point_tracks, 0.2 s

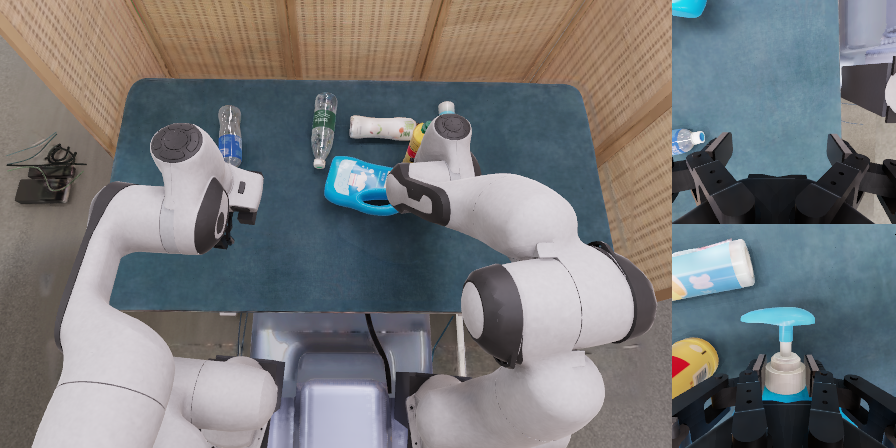R 215 -78 1153, -2 33 94, -23 92 -33, 33. L -210 -9 906, 1 31 95, -13 94 -31, 85. Camera 1156, 1 -31 -95
0: (428.6, 173.8, 1.040)
1: (420.2, 185.0, 1.162)
2: (416.8, 203.3, 1.144)
10: (217.8, 198.2, 0.792)
11: (228.2, 244.1, 0.890)
12: (238.4, 195.9, 0.922)

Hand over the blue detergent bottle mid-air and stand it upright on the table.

0: (429.8, 163.9, 0.988)
1: (419.7, 185.1, 1.102)
2: (417.8, 191.9, 1.095)
10: (215.5, 196.8, 0.794)
11: (230.1, 241.3, 0.895)
12: (242.7, 193.2, 0.923)
